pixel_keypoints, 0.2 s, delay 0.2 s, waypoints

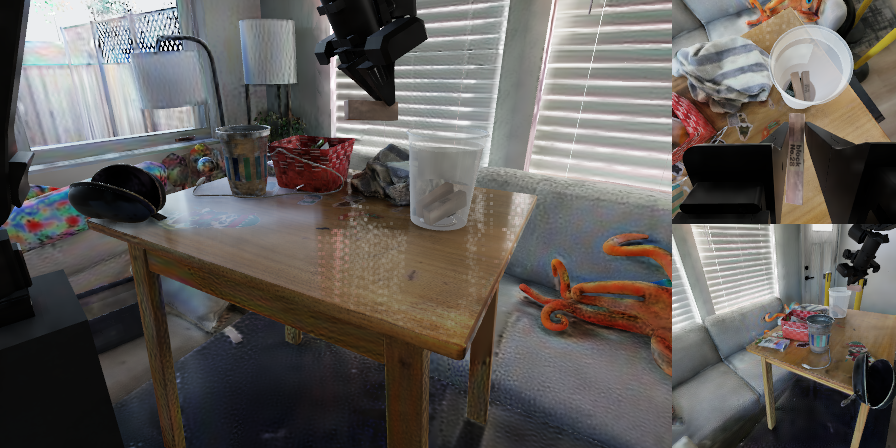R 65 -173 541, 42 74 52, 44 33 -83, 12. Camera 229, -1 -93 -37

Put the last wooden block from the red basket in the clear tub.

R552177519578309507587310526
